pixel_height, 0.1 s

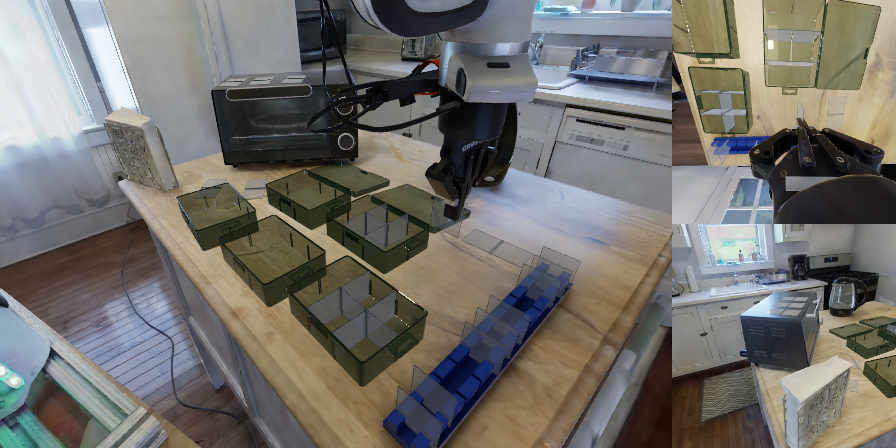R 158 260 430, -1 100 2, 76 -1 65, 2. Camera 384, -2 54 84, 100 4 0

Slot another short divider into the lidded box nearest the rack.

R431207118498504498499
